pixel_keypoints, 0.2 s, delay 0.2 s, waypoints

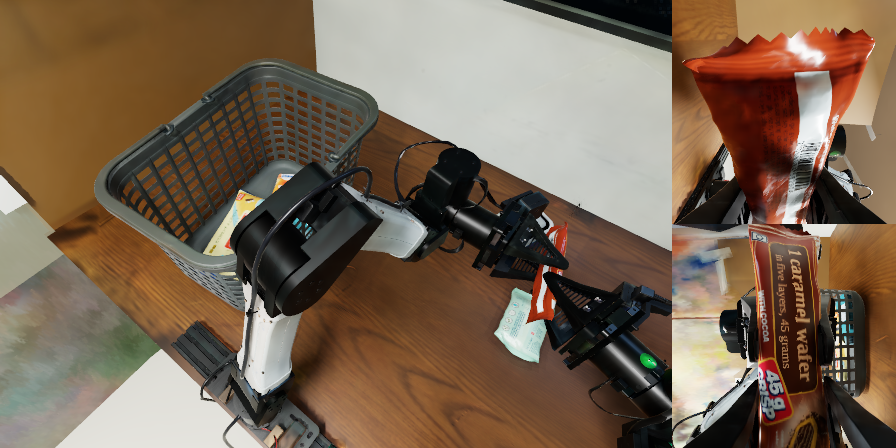R 279 85 532, -53 -67 51, -1 61 79, 36. L 293 61 550, 77 52 -37, 3 -61 -79, 33. Camera 727, 0 -59 -80

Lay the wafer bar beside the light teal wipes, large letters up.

R792709497718580501702609494 L634500500729537464697593532
